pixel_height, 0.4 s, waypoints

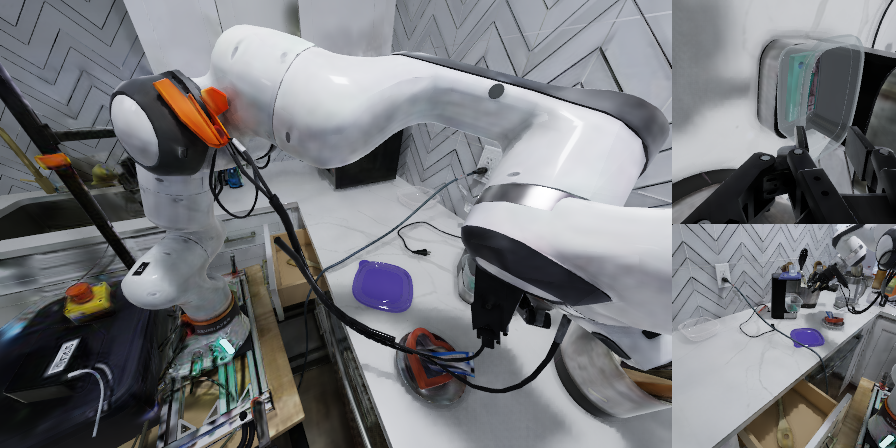R 339 333 271, 32 75 58, 22 -65 73, 34. Camera 515, -1 57 82, 100 2 0

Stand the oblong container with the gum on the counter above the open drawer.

R504289107498500498499
